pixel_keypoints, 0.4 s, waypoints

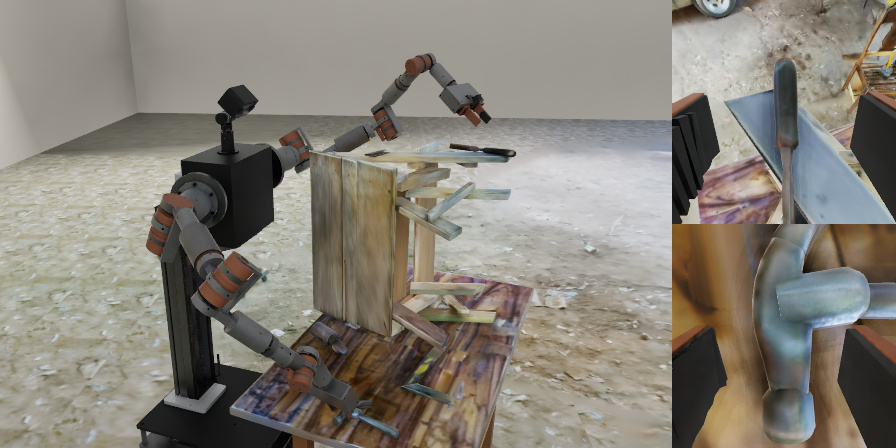R 15 517 1657, 30 68 67, 79 22 -58, 49. L 483 -346 1964, 57 77 -29, -69 25 -68, 58. Camera 1093, 0 -94 -34

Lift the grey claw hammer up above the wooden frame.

R492751505497777502513789506 L621308500639348502649345499
